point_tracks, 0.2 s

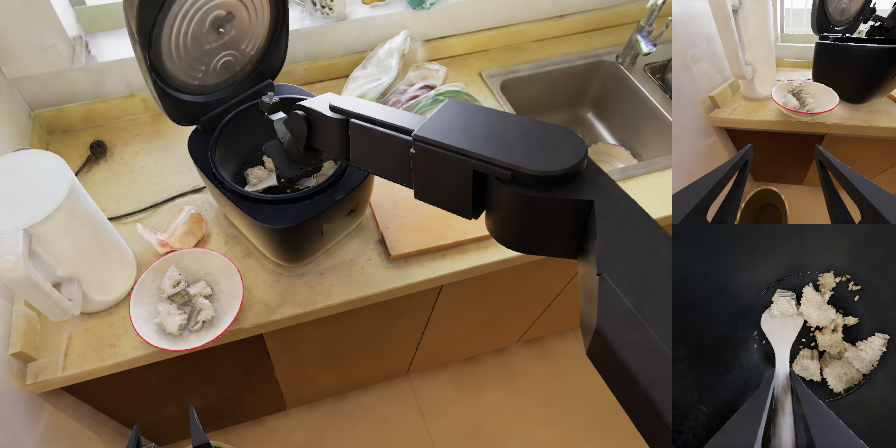R -86 -76 824, -36 43 83, 74 -40 53, 16. L -227 268 643, -33 -62 71, 94 -28 19, 70. Camera 773, 0 -56 -83
0: (307.5, 138.6, 0.725)
1: (277.2, 183.0, 0.815)
2: (293.8, 175.7, 0.834)
10: (173.3, 520.8, 0.558)
11: (199.0, 413.5, 0.652)
12: (130.9, 437.6, 0.635)

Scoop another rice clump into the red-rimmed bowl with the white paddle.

0: (307.5, 136.7, 0.724)
1: (280.5, 179.7, 0.818)
2: (289.9, 175.7, 0.828)
10: (173.4, 520.9, 0.558)
11: (199.1, 413.5, 0.652)
12: (130.6, 437.8, 0.635)
